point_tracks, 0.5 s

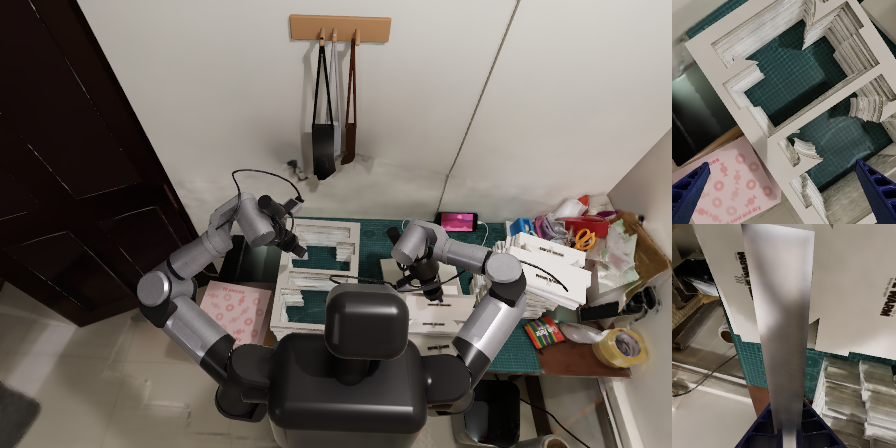R 332 240 1258, 37 71 60, 2 -65 76, 10. L -140 57 1184, 23 21 95, 81 50 -31, 103. Camera 1368, 2 -55 -84
0: (431.9, 275.5, 1.187)
1: (441.3, 303.1, 1.247)
2: (439.7, 295.7, 1.270)
10: (273.8, 235.6, 1.071)
11: (305.2, 253.9, 1.165)
12: (273.6, 232.5, 1.204)

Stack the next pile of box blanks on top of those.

0: (427.5, 262.0, 1.248)
1: (436.8, 289.6, 1.306)
2: (435.0, 281.4, 1.333)
10: (273.8, 235.6, 1.071)
11: (305.2, 253.9, 1.165)
12: (273.5, 232.6, 1.204)
